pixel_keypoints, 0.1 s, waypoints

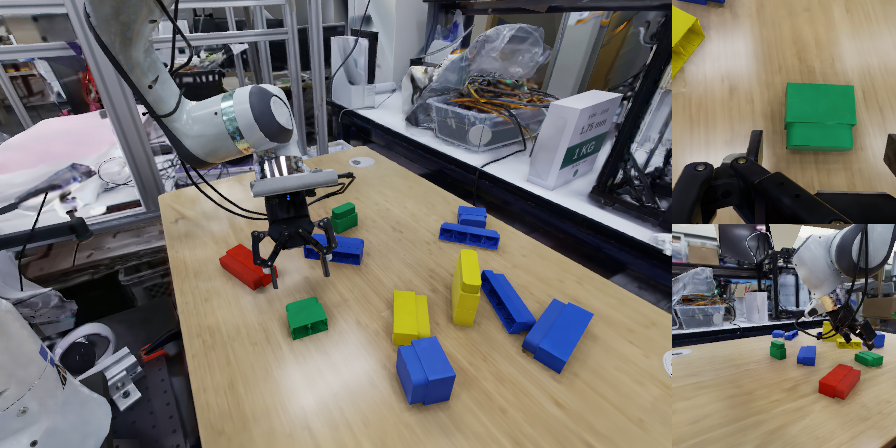R -60 103 586, 20 98 -5, -95 18 -27, 87. Camera 474, -4 -83 -55

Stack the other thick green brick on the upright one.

R449490485495579483432602486
